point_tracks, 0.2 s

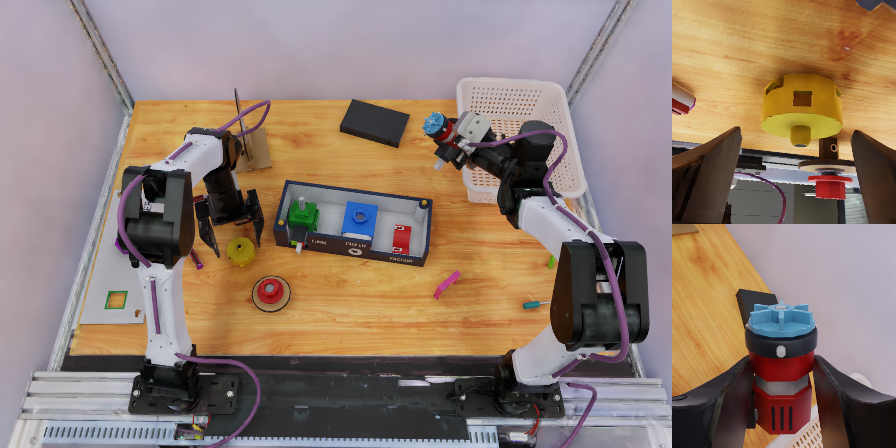R 216 -181 949, -72 -55 41, 54 -83 -15, 44. L -215 45 1052, 7 71 71, 95 -25 16, 84. Camera 974, 0 -50 -87
0: (497.8, 162.7, 0.900)
1: (436.0, 146.0, 0.954)
2: (454.7, 118.3, 0.945)
10: (225.0, 204.2, 0.967)
11: (260.9, 238.4, 1.060)
12: (214.0, 250.7, 1.043)

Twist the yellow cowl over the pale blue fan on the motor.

0: (497.8, 162.7, 0.900)
1: (442.4, 136.6, 0.951)
2: (448.2, 127.9, 0.948)
10: (226.6, 206.8, 0.973)
11: (263.4, 239.2, 1.067)
12: (216.7, 252.4, 1.052)
